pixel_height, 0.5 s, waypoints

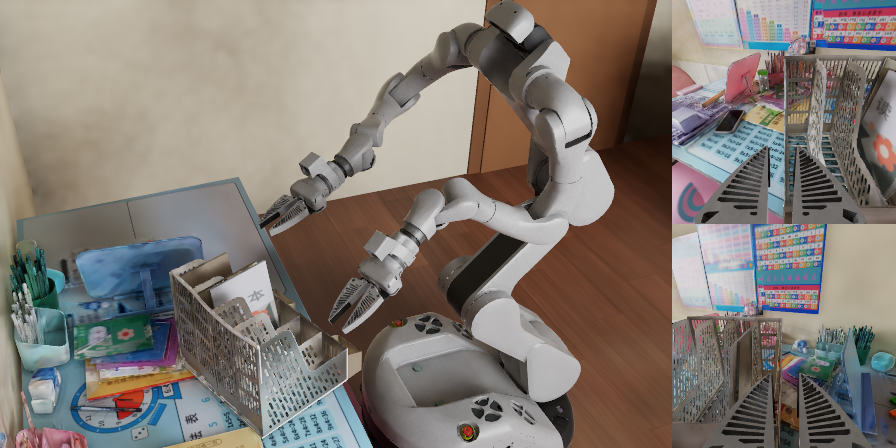R -166 1073 1557, -69 26 -67, -70 -1 72, 31. L 11 1123 1261, -63 49 -60, -69 1 72, 33. Camera 1319, 0 56 83, 100 0 0

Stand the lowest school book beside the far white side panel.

R269226247500500500501 L343317205501500500502
